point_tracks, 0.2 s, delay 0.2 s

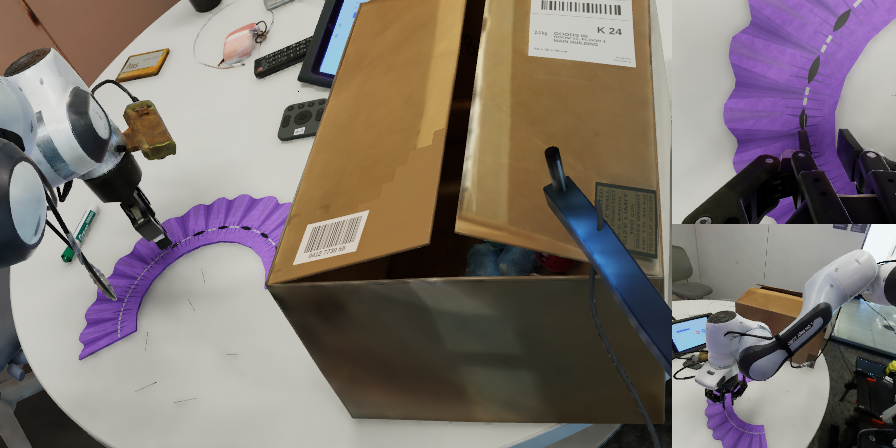R -267 18 1351, 37 66 66, 39 54 -75, 27. Camera 871, -36 -64 -67
0: (118.6, 181.9, 1.272)
1: (156.5, 227.7, 1.369)
2: (164.0, 244.6, 1.334)

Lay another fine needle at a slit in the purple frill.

0: (103.8, 217.2, 1.204)
1: (145.1, 261.8, 1.302)
2: (150.9, 281.6, 1.267)
